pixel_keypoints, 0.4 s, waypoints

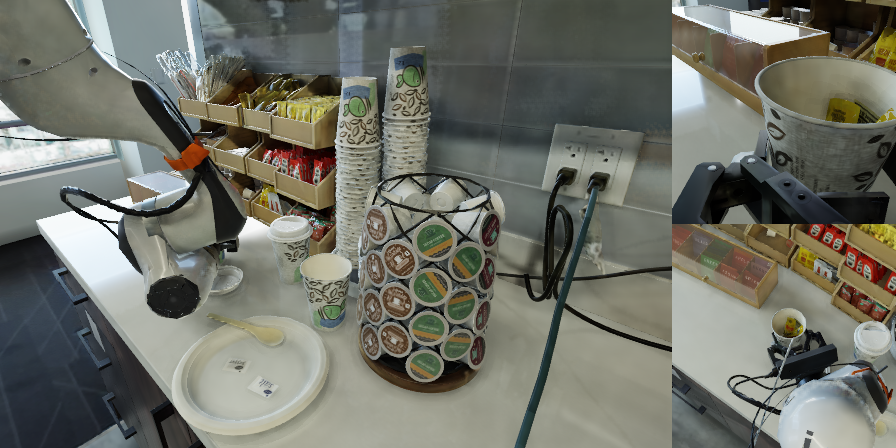R -289 29 859, -19 -22 96, 98 -11 17, 78. Camera 447, -2 -91 -42

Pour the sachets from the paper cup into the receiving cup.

R362504469346489472395483474
